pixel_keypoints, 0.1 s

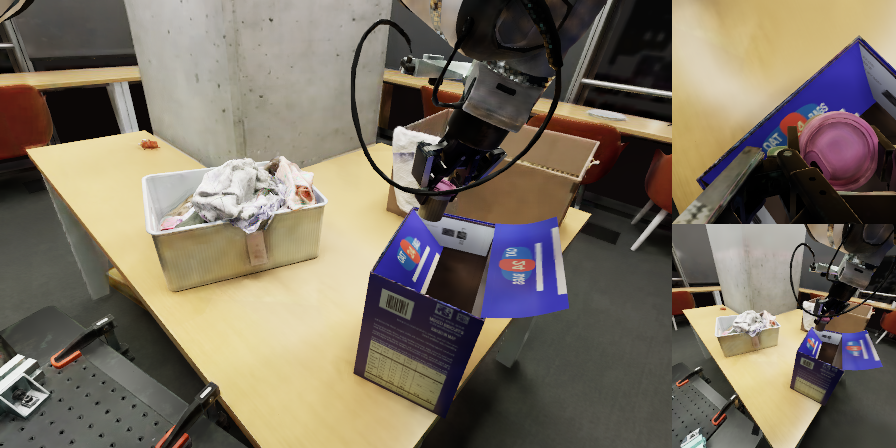R 156 -45 557, -23 65 73, 92 -11 39, 51. Camera 549, 6 -85 -52

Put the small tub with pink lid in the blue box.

R641367515594461528610459499
